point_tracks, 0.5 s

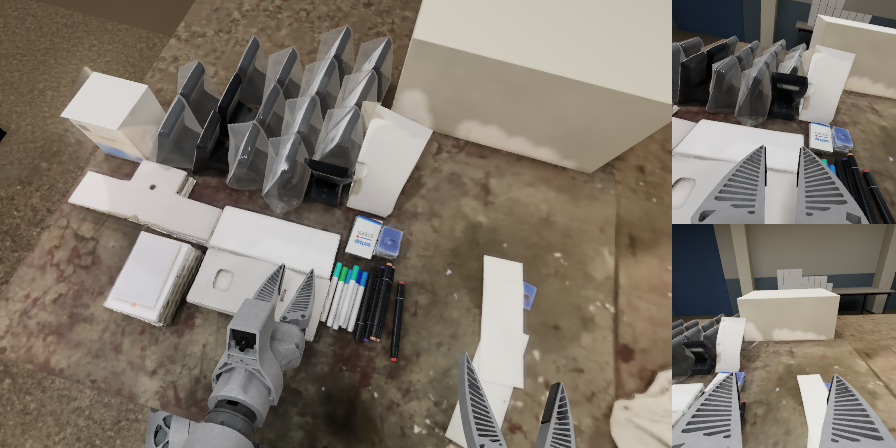R 235 205 453, 23 -71 66, 95 30 -1, 119. L -70 89 583, 20 -54 82, 98 15 -14, 43. Camera 710, 5 -34 -94
0: (523.1, 485.9, 0.374)
1: (461.3, 360.8, 0.454)
2: (560.5, 392.2, 0.453)
10: (271.4, 330.7, 0.485)
11: (313.6, 278.6, 0.579)
12: (278.4, 272.4, 0.587)

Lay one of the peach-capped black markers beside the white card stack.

0: (522.8, 485.9, 0.374)
1: (460.7, 361.1, 0.455)
2: (560.0, 392.1, 0.453)
10: (320.1, 338.7, 0.499)
11: (352.0, 287.9, 0.595)
12: (321.9, 281.5, 0.602)
